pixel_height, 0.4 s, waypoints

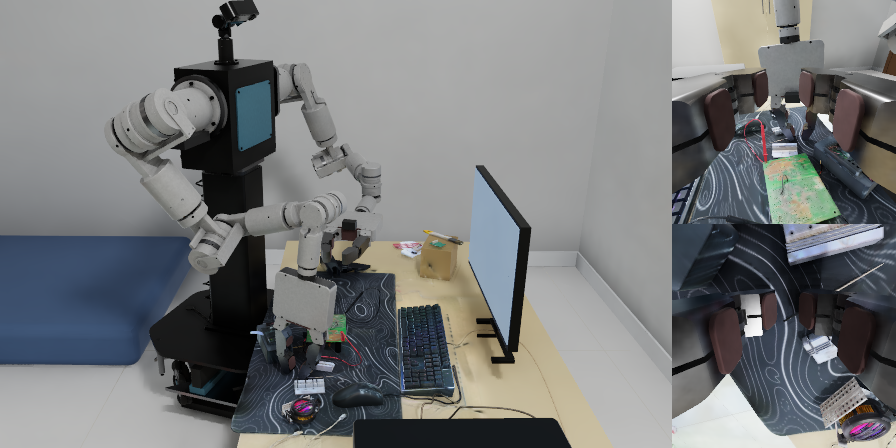R -104 950 1465, -10 99 3, 87 11 -47, 34. L -2 704 1658, -27 8 -96, -96 4 27, 45. Camera 962, 0 34 94, 100 0 0

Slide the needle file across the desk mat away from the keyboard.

R295372011500500500501 L335258256500500500501
